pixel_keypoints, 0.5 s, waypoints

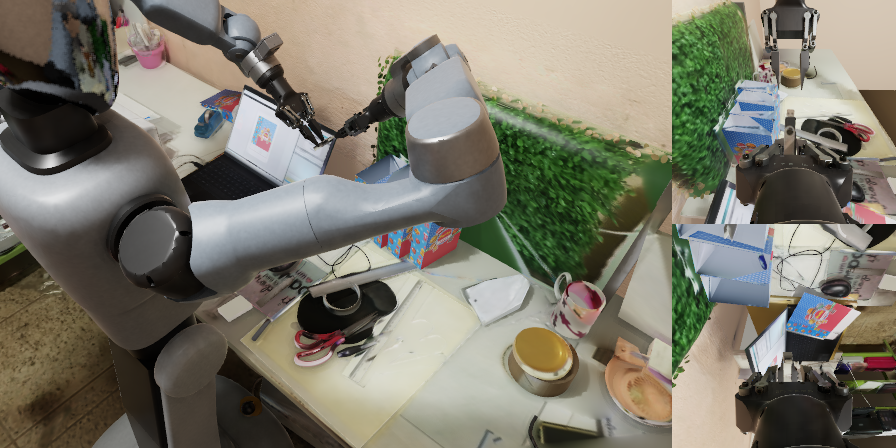R 17 -200 1065, -54 17 83, -65 54 -53, 34. L -39 -192 1140, 61 79 7, -66 55 -52, 18. Camera 957, 0 -70 -72

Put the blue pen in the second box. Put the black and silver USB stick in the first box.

R525346544504364541486383538 L452315500481379504486374496
